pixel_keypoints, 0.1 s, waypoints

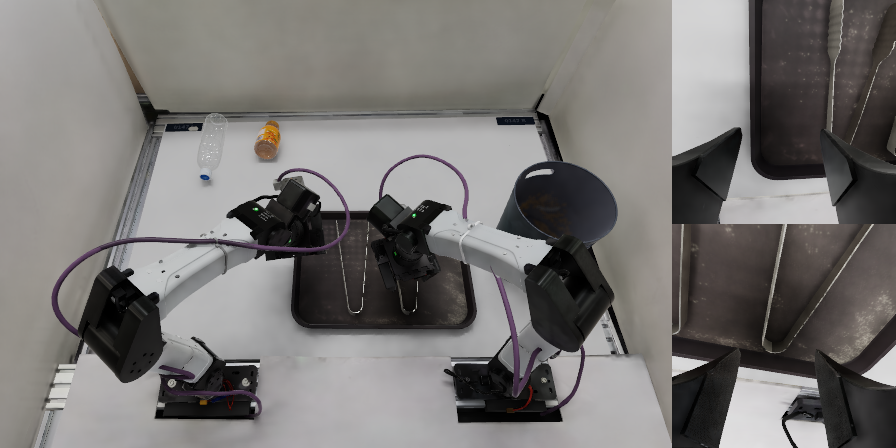R 153 122 935, 2 34 94, 95 -29 9, 64. L -74 53 928, 13 2 99, 98 -14 -13, 72. Camera 945, -2 -52 -86

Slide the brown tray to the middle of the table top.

R573575486553600492584577488 L428543495464540497421546494
